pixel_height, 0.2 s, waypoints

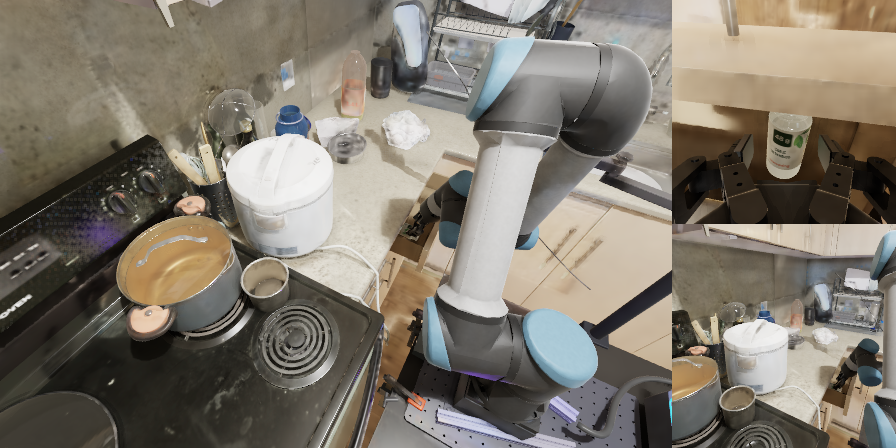R 261 800 704, -25 92 32, -47 17 -87, 58. Camera 885, 0 75 66, 100 0 0

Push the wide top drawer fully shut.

R423221126499501495501
